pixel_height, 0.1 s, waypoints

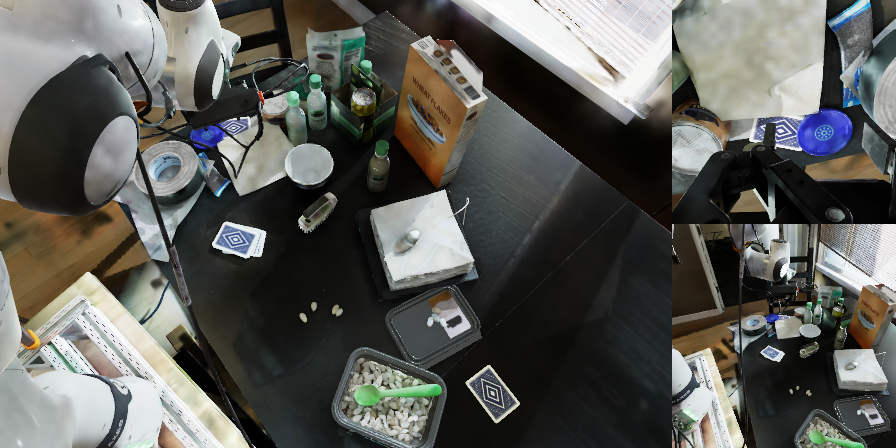R -258 753 623, -9 98 15, -91 -2 -41, 70. Camera 901, -1 90 44, 100 1 0

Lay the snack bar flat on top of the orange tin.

R206143126500468497495
